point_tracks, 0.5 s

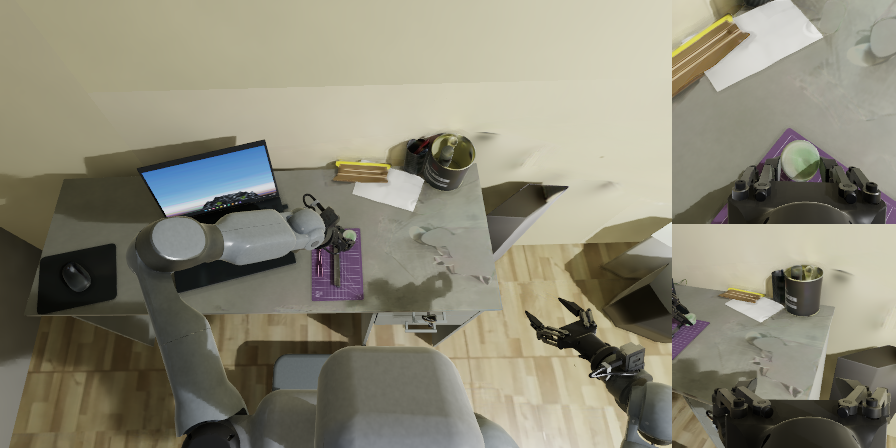R 485 192 1016, -29 -44 85, 94 -31 15, 89. L 39 39 1299, 42 6 91, 62 72 -33, 43. Camera 1242, -1 -41 -91
0: (583.2, 340.6, 0.914)
1: (523.2, 314.3, 1.008)
2: (563.7, 298.3, 1.024)
10: (332.0, 235.6, 1.190)
11: (355.7, 244.9, 1.288)
12: (342.5, 229.6, 1.309)

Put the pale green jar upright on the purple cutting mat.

10: (332.2, 237.7, 1.205)
11: (351.0, 241.4, 1.311)
12: (346.9, 236.6, 1.318)
